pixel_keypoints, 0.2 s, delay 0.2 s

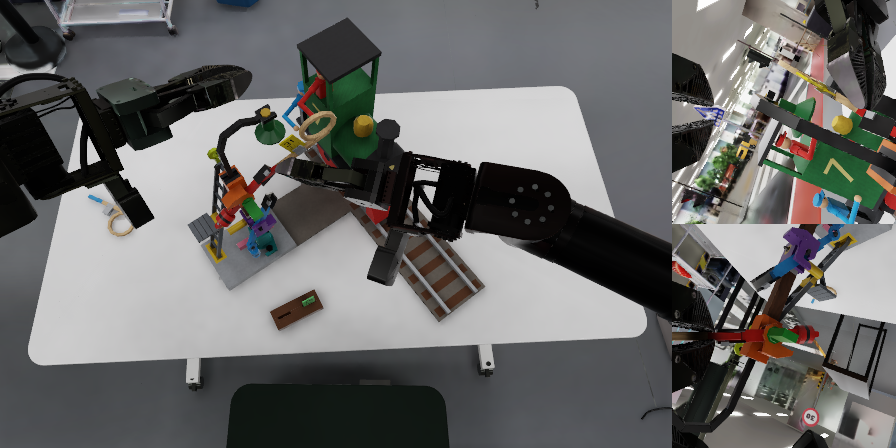R -78 -83 656, -90 -21 38, -36 -12 -93, 8. L -122 -193 559, 76 -47 45, -65 -42 64, 14. Camera 856, -1 -39 -92

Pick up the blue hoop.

R527453568457430532453423543 L317325500398271503413281497
